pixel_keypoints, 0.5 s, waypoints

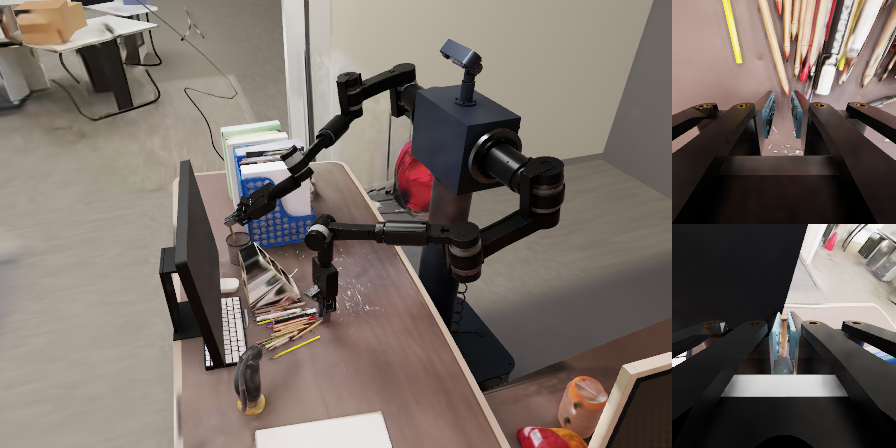R -365 -9 1711, -78 41 48, 0 -76 65, 8. L -36 288 1571, -2 83 56, -47 -50 73, 19. Camera 1154, 0 -83 -56

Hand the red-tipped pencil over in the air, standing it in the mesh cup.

R420482512396506514396501510 L490598499485634501493648498
